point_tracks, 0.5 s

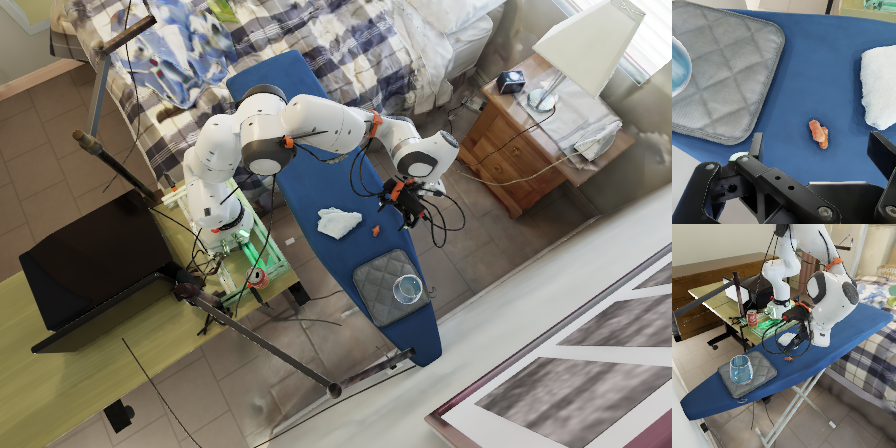R 176 -9 1226, -38 63 67, -69 -68 24, 87. Camera 1271, 0 -30 -95
0: (408.0, 196.4, 1.145)
1: (401.2, 232.3, 1.213)
2: (377.6, 210.3, 1.239)

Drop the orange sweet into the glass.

0: (397.9, 187.9, 1.223)
1: (396.5, 223.7, 1.281)
2: (369.5, 208.4, 1.298)
